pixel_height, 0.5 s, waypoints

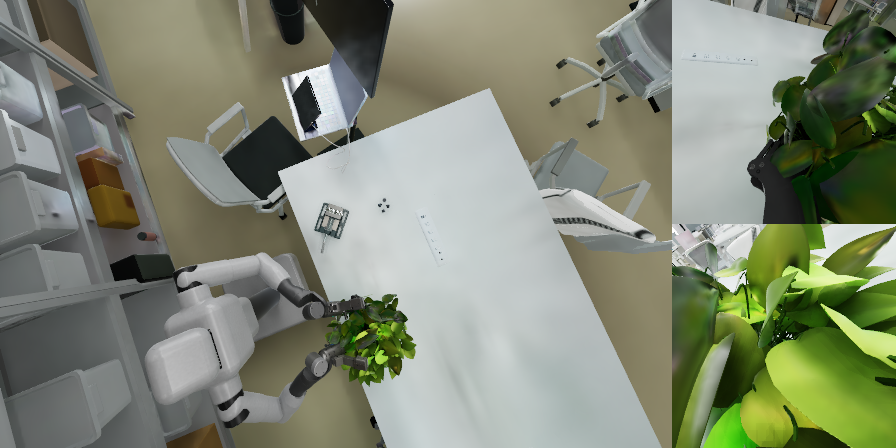R 133 1159 -354, 81 54 23, 11 25 -96, 10. L 132 1159 -232, 84 54 -1, 14 -24 -96, 9. Camera 1332, 0 100 10, 100 0 0

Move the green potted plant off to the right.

R369354171500525500490 L375325171500525500491
